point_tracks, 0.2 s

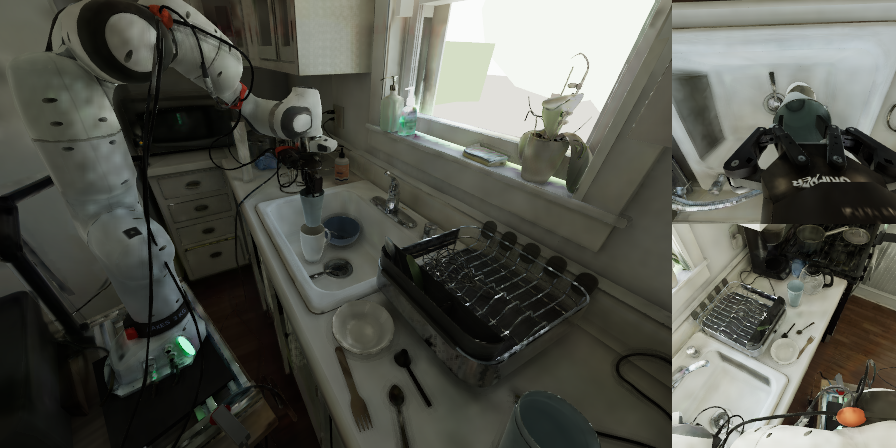R -84 -99 958, 2 84 54, -45 -48 76, 55. Camera 553, 0 -84 -54
0: (309.9, 163.2, 0.892)
1: (316.4, 200.3, 0.929)
2: (308.3, 191.8, 0.986)

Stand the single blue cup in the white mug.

0: (309.2, 164.4, 0.908)
1: (316.9, 202.7, 0.934)
2: (306.0, 190.8, 1.012)
